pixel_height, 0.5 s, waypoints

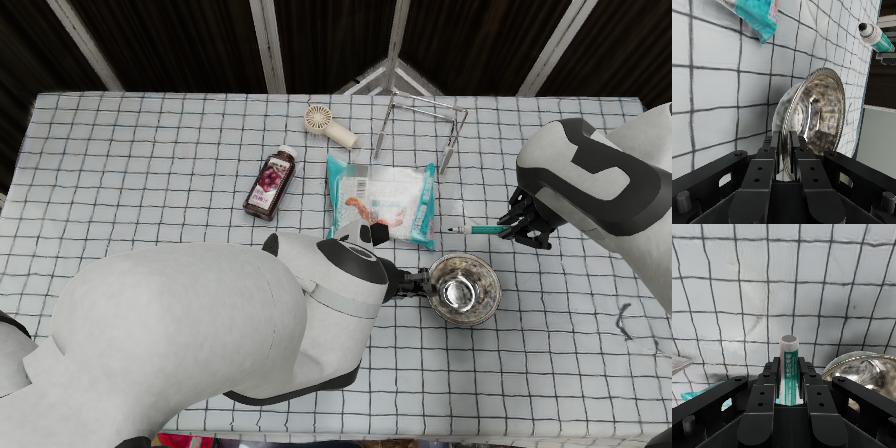R 311 737 285, -28 96 0, 0 0 -100, 15. L 165 783 182, 77 64 2, 64 -77 6, 8. Camera 857, 1 93 37, 100 -1 0

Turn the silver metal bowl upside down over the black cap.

R509227120500500500485 L396292145431453481492
